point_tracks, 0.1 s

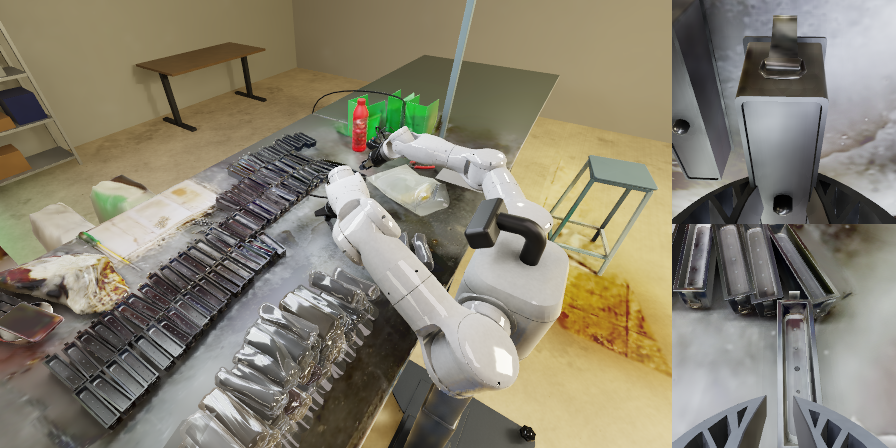R 118 -243 1410, -56 23 80, 64 -50 59, 15. L -15 -21 1178, -15 35 92, -93 26 -25, 27. Camera 819, 0 -76 -65
0: (381.4, 157.6, 1.314)
1: (360.7, 170.0, 1.400)
2: (365.4, 166.8, 1.420)
10: (337.1, 205.0, 1.067)
11: (325.9, 219.9, 1.172)
12: (338.0, 216.6, 1.184)

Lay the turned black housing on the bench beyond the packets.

0: (381.4, 157.6, 1.314)
1: (360.6, 170.0, 1.399)
2: (365.5, 166.7, 1.420)
10: (339.2, 207.9, 1.074)
11: (330.8, 222.0, 1.181)
12: (335.9, 220.8, 1.186)
